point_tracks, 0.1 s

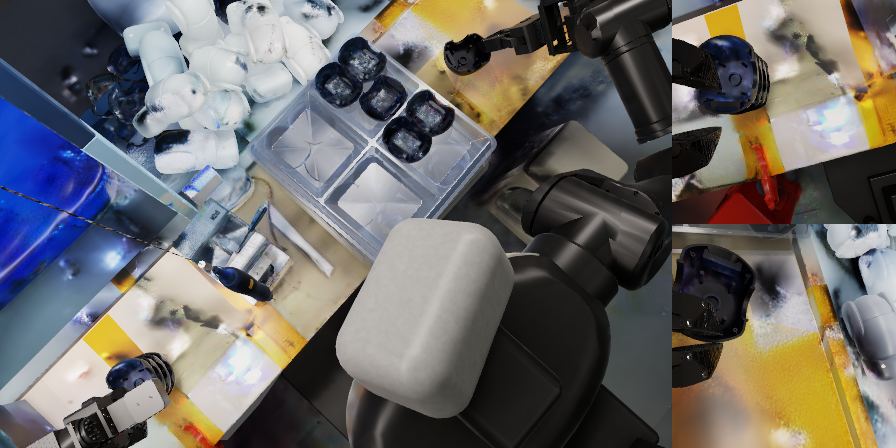R 328 -402 1106, -45 -18 88, 80 -52 30, 6. L -352 329 873, 2 17 99, 50 85 -15, 36. Camera 1112, 0 -18 -98
0: (525.8, 34.7, 1.000)
1: (479.4, 45.7, 1.102)
2: (487.7, 40.8, 1.110)
10: (103.0, 427.6, 0.754)
11: (142.9, 425.8, 0.868)
12: (128.9, 397.0, 0.877)

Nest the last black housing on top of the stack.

0: (536.8, 31.5, 0.940)
1: (486.3, 47.7, 1.041)
2: (492.1, 43.0, 1.048)
10: (108.3, 421.9, 0.744)
11: (152.2, 419.5, 0.857)
12: (137.3, 390.7, 0.867)
